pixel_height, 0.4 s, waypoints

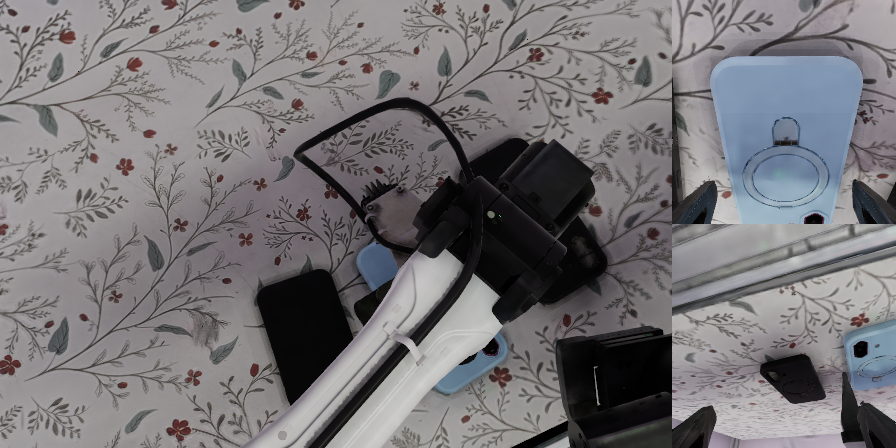R 231 649 72, -7 93 35, -98 0 -18, 95. L 92 719 116, -2 100 2, 85 0 53, 93. Camera 746, 1 97 26, 100 -1 0

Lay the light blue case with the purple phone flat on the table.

R626348097500500500501 L440311016504500500501
